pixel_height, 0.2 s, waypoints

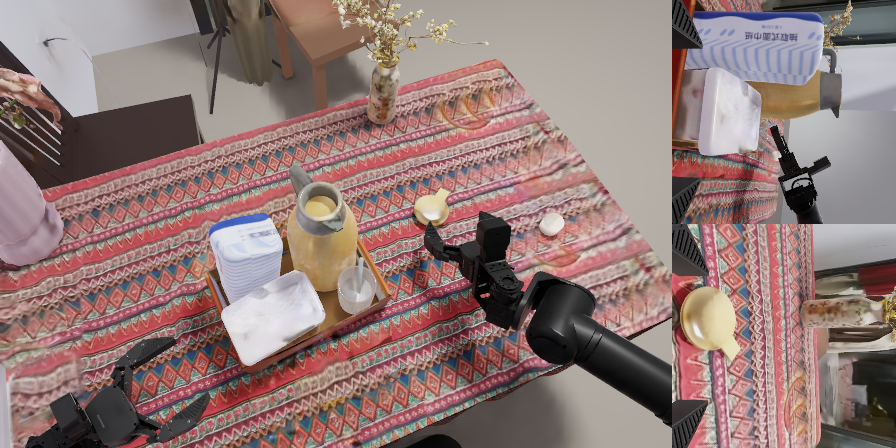R 250 863 442, -19 47 86, 98 -1 22, 107. L -230 787 129, 77 18 62, 63 -1 -78, 107. Camera 925, 0 90 44, 100 0 0

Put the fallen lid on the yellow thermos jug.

R438221061501522501500 L201361138500500500501
